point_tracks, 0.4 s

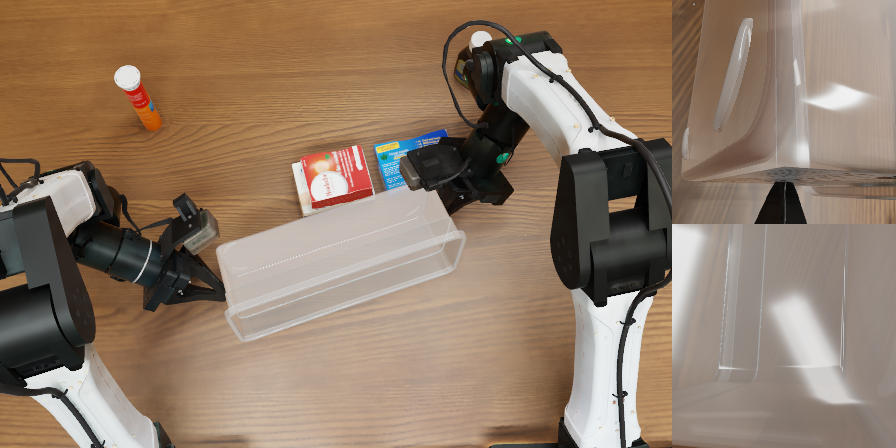R 150 -17 919, -36 68 64, -36 -74 57, 0. L -156 89 884, 80 38 46, 22 53 -82, 0. Camera 923, 0 -33 -94
0: (489.4, 145.8, 0.842)
1: (448.6, 216.8, 0.914)
2: (442.0, 206.2, 0.925)
10: (132.4, 258.4, 0.829)
11: (218.4, 295.7, 0.876)
12: (217.3, 286.4, 0.893)

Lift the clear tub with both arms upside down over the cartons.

0: (486.4, 144.9, 0.833)
1: (443.6, 216.0, 0.904)
2: (436.9, 205.2, 0.915)
10: (134.5, 256.1, 0.824)
11: (221.9, 291.7, 0.871)
12: (220.8, 282.2, 0.887)
